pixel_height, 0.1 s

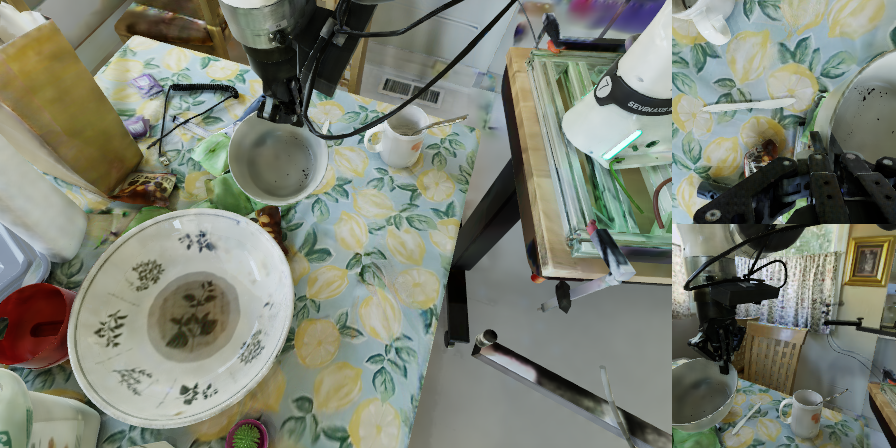R -51 419 390, 11 99 9, -38 12 -92, 6. Camera 621, 1 89 45, 100 -1 0

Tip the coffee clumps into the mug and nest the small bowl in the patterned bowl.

R283142193490504497494
